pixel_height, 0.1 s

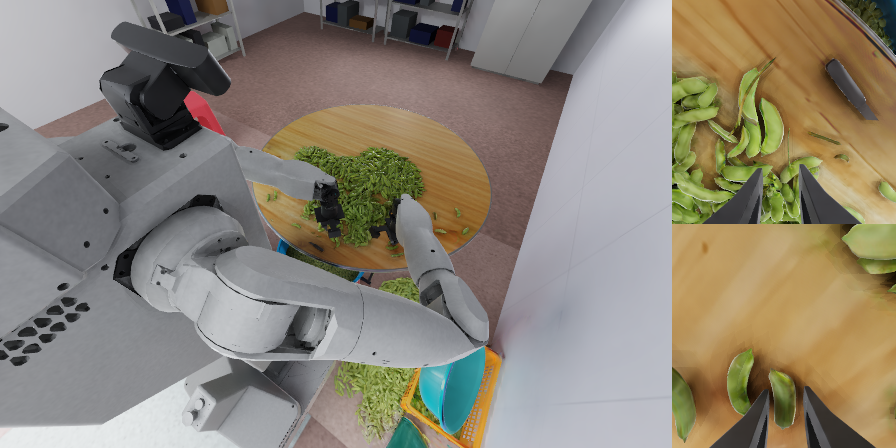R 231 893 577, -1 100 0, -21 0 98, 23. L -24 833 599, -1 100 -1, -98 -1 -21, 23. Camera 906, 0 80 59, 100 0 0

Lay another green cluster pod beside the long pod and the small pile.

R393239025500500501501 L331228066501499499501
